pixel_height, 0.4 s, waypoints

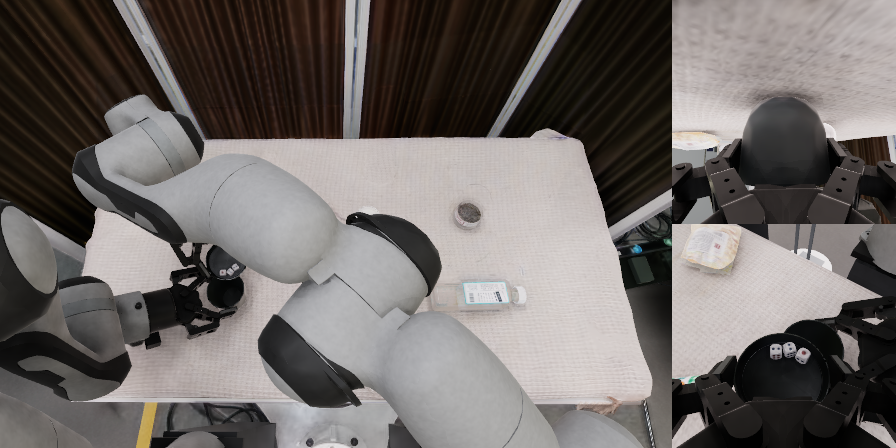R -212 774 270, 38 75 -54, -81 -1 -59, 79. L -223 834 218, 81 46 37, -41 0 91, 69. Camera 879, 1 91 41, 100 -1 0

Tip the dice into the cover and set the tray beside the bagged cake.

R204265115506523516460 L225295039499500501460
